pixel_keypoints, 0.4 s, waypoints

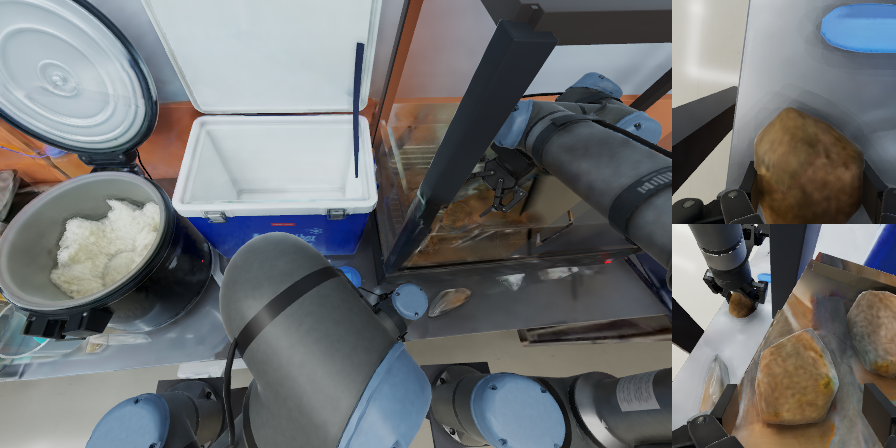R 327 -52 702, -50 64 59, -52 -76 38, 83. L 154 308 886, -3 47 88, -29 -85 44, 63. Camera 942, 3 -47 -88

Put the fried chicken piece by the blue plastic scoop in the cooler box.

R673414500646492500617446500 L559634471546628472555663476
